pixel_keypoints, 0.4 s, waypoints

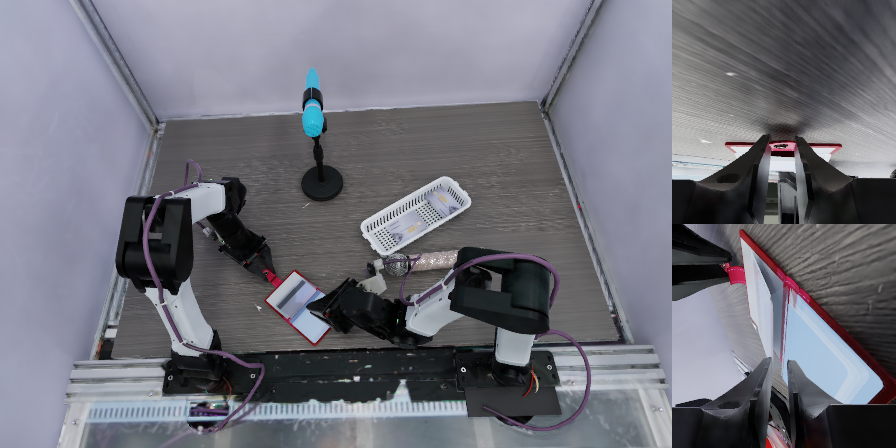R -46 184 967, -63 -18 75, 46 69 56, 11. L -166 114 1034, 30 66 69, 65 -67 36, 19. Camera 953, -5 -51 -86

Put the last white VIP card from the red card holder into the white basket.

R510647506472614507478624503 L408524500433567497427577503
